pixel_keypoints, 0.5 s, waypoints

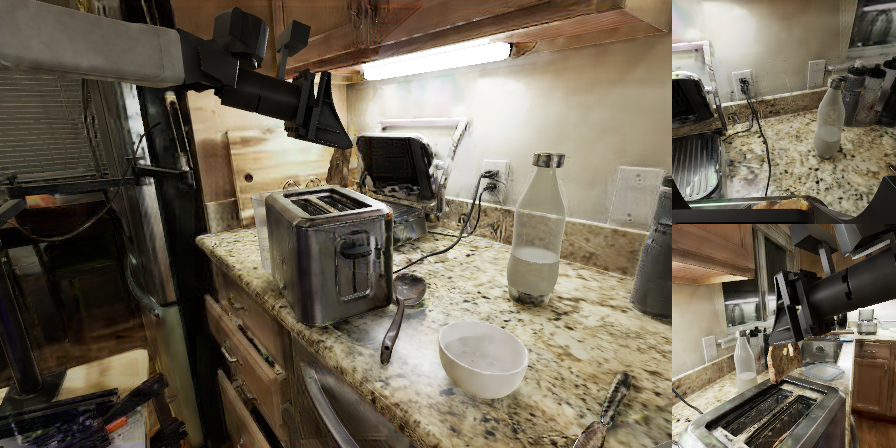R 5 -133 553, 90 12 41, 37 28 -89, 52. Camera 341, -3 -95 -30

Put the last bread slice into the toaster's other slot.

R436376604492390589507394608
